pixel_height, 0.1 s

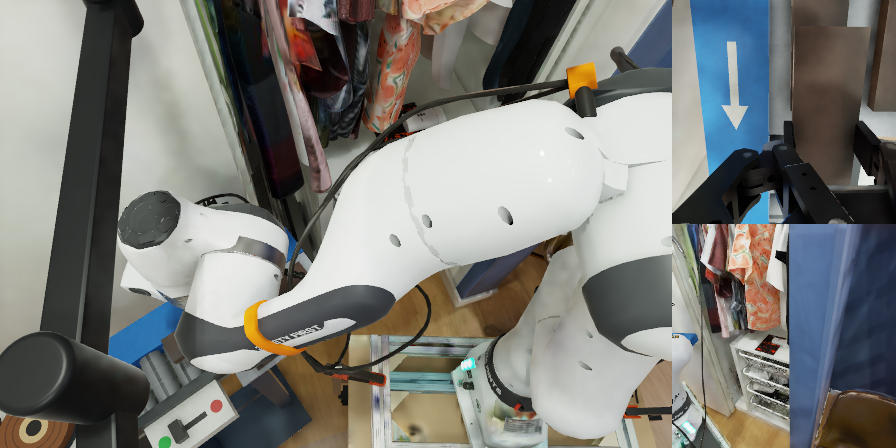R -198 751 210, -2 100 -2, 61 0 -79, 45. Camera 968, 0 89 45, 100 0 0

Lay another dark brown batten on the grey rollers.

R191329210501502499460
